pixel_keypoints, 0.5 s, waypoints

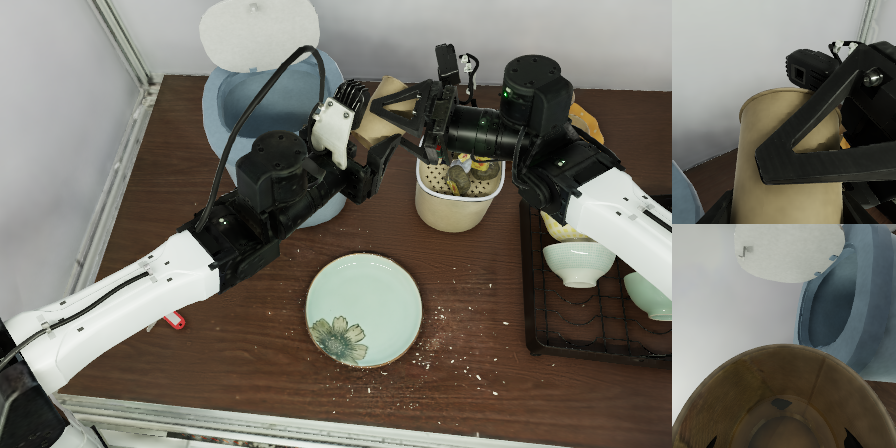R 65 -137 673, -92 -21 34, 29 25 92, 65. L 50 -120 669, 66 -61 44, 75 56 -35, 59. Camera 862, -7 -46 -89

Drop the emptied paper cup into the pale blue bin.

R642364500541312480558369518 L475439501560382503516339501
